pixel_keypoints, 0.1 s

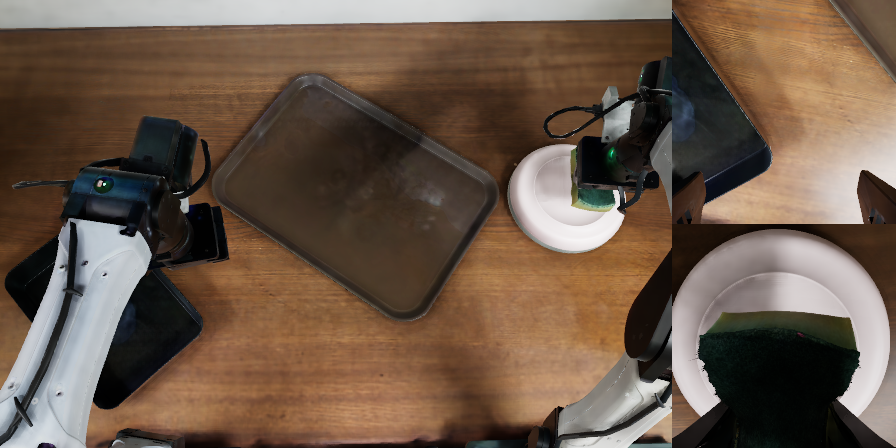R 379 -69 901, 2 16 99, 100 7 -4, 42. L -190 34 771, -4 21 98, 98 -19 8, 75. Camera 921, 1 -36 -93

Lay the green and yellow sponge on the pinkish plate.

R785396514730429511768433512 L329512500390530500311552500
